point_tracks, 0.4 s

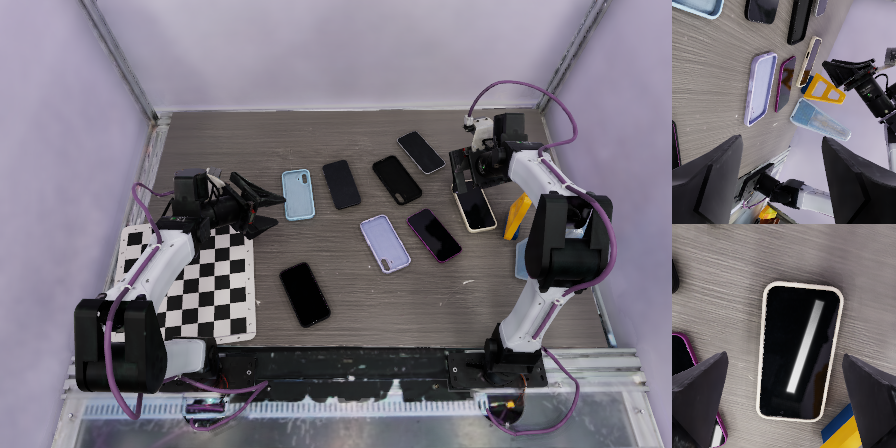R 336 -101 1049, -14 -4 99, 96 -25 13, 88. L -134 -32 923, 64 -26 72, 33 -76 -56, 60. Camera 953, -2 -48 -87
0: (497.4, 179.7, 0.930)
1: (451.8, 188.1, 1.042)
2: (492.3, 177.9, 1.056)
10: (228.6, 223.4, 0.837)
11: (279.0, 194.7, 0.901)
12: (269.9, 223.2, 0.946)

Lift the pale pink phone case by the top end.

0: (498.1, 177.8, 0.942)
1: (455.4, 190.9, 1.056)
2: (496.9, 183.0, 1.066)
10: (228.6, 223.3, 0.837)
11: (279.0, 194.6, 0.901)
12: (269.9, 223.1, 0.946)
